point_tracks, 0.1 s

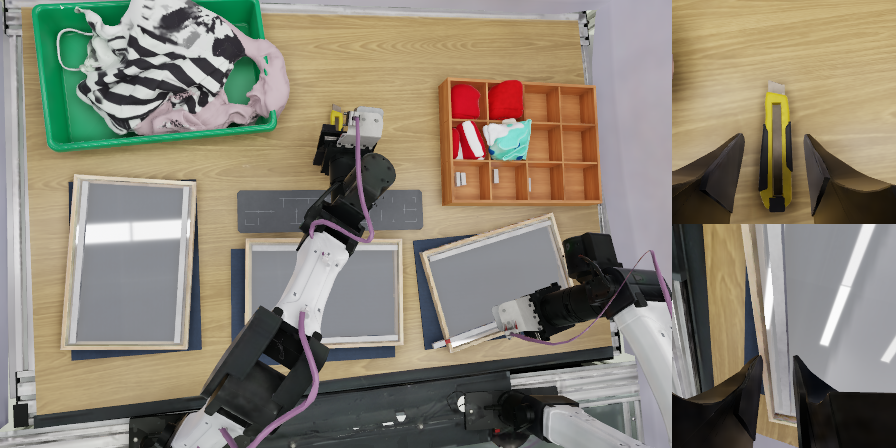R 364 171 878, -39 35 85, -30 -92 24, 24. L 8 -164 846, -4 -87 49, 98 6 17, 47. Camera 864, 18 -7 -98
0: (581.1, 301.4, 0.775)
1: (532.6, 325.8, 0.872)
2: (523.3, 303.2, 0.883)
10: (343.1, 189.1, 0.788)
11: (358.2, 135.7, 0.852)
12: (322.1, 132.4, 0.840)

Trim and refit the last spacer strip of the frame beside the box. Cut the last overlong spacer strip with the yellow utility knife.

0: (581.0, 302.1, 0.776)
1: (532.7, 327.0, 0.872)
2: (523.3, 304.3, 0.884)
10: (343.1, 189.0, 0.788)
11: (358.3, 135.7, 0.852)
12: (322.0, 132.3, 0.840)
